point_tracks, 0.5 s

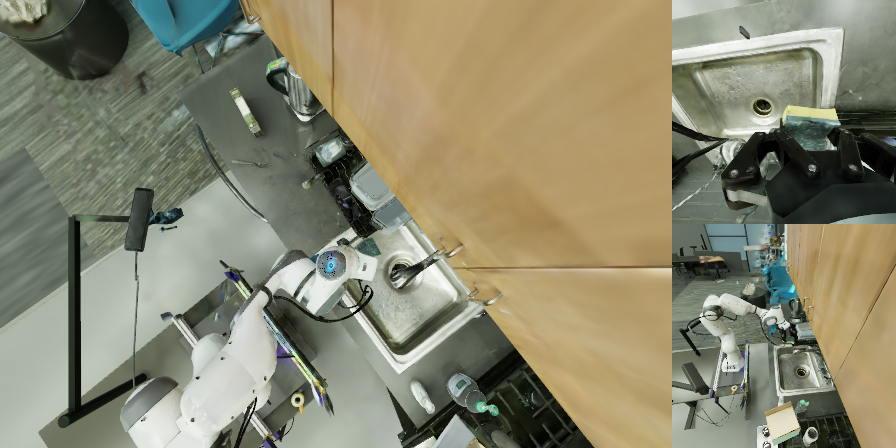R 65 114 1052, 22 7 97, -48 -86 17, 62. Camera 1367, 1 -14 -99
0: (349.3, 260.1, 0.936)
1: (361.9, 269.7, 1.046)
2: (349.8, 247.7, 1.059)

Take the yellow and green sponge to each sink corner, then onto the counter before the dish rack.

0: (386.0, 275.7, 0.957)
1: (390.6, 274.4, 1.073)
2: (382.4, 264.9, 1.077)
